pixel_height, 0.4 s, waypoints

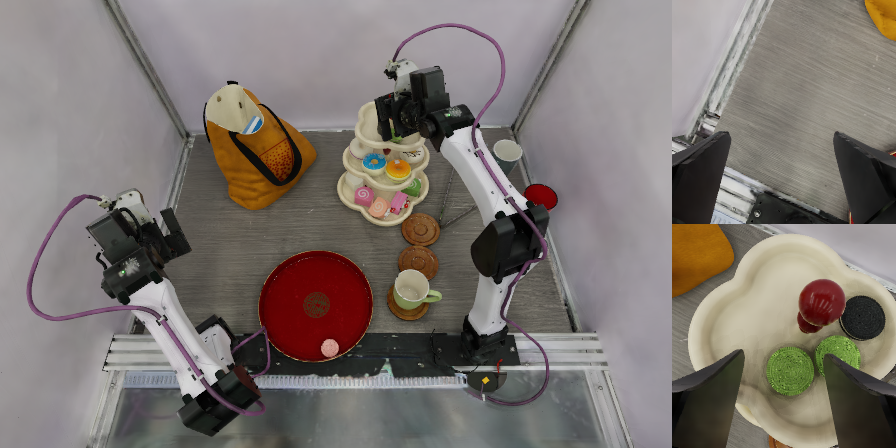R 112 669 673, -37 54 75, 90 -1 44, 64. L -422 716 366, -32 65 69, 91 1 42, 86. Camera 963, -4 86 50, 100 4 0

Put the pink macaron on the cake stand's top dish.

R409130350498504499501 L160247248500500500501
